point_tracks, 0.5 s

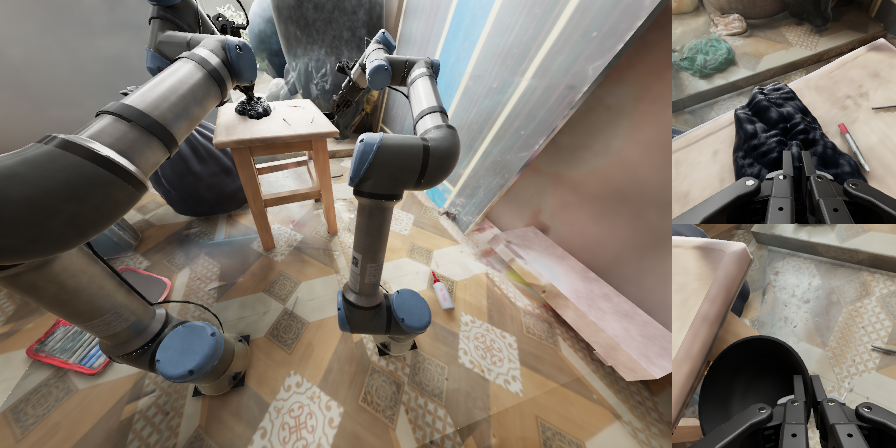R -14 -485 838, -58 34 74, 68 -31 67, 8. L -306 -460 667, 11 0 99, 98 18 -10, 9. Camera 747, 5 -69 -72
0: (349.9, 92.2, 0.749)
1: (330.7, 115.0, 0.829)
2: (335.0, 115.5, 0.848)
10: (226.5, 66.1, 0.547)
11: (253.5, 94.6, 0.665)
12: (245.9, 93.8, 0.668)

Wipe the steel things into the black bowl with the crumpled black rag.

0: (349.1, 90.8, 0.744)
1: (330.4, 113.9, 0.826)
2: (333.5, 114.3, 0.839)
10: (226.5, 66.0, 0.547)
11: (252.3, 94.4, 0.665)
12: (247.0, 93.8, 0.667)
